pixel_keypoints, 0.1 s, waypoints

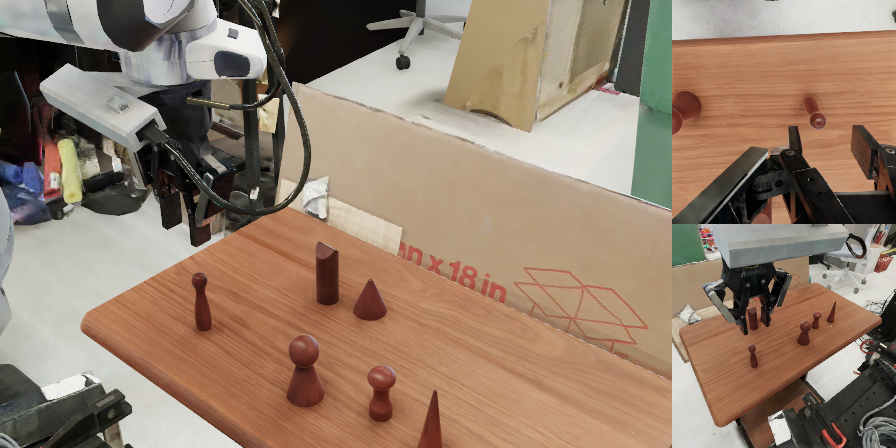R -153 1 835, -2 85 53, -74 -37 57, 42. Camera 580, 0 -85 -52

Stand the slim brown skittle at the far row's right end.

R348371528377539531341507526
